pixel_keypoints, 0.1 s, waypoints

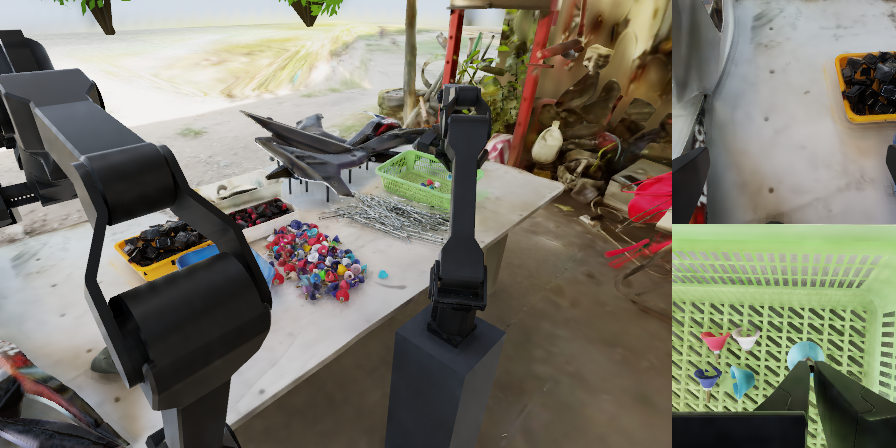R 326 -156 1147, 22 60 77, 77 38 -51, 1. L -367 -26 537, -52 30 80, 73 -33 60, 86. Camera 518, 0 -87 -48

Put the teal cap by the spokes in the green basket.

R615376519613425512618428516 L222414500268453500178489500
